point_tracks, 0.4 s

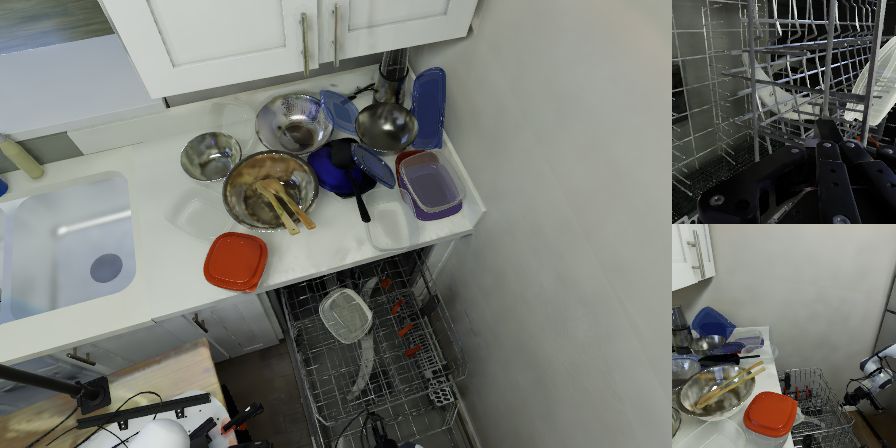R 112 591 1326, -24 -39 89, -16 -89 -44, 0. Camera 1187, 1 -46 -89
0: (385.6, 449.1, 1.219)
1: (372.7, 417.9, 1.330)
2: (371.9, 413.4, 1.321)

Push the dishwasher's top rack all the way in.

0: (374.5, 419.6, 1.255)
1: (362.4, 390.6, 1.364)
2: (361.6, 386.1, 1.354)
